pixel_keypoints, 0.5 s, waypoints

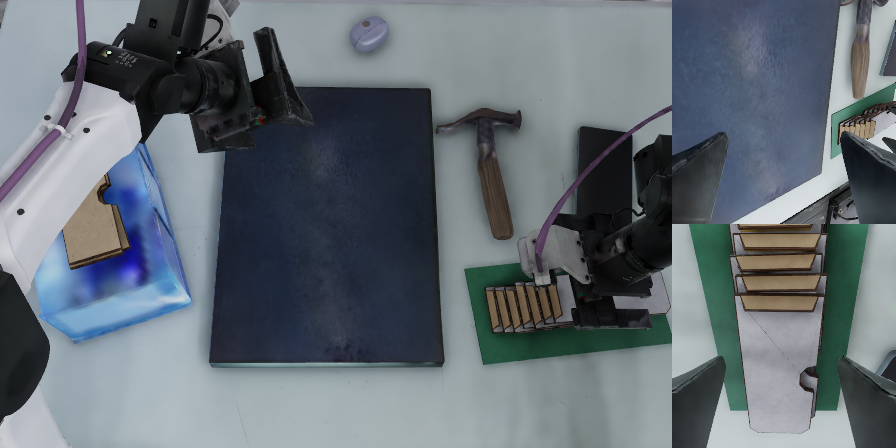R 314 80 852, -34 40 85, -9 -91 40, 84. L -73 -117 815, 52 -8 85, 82 -23 -52, 84. Camera 880, 0 -39 -92

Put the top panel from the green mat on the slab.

R818551515759666511739543514 L370346500474332500406372500
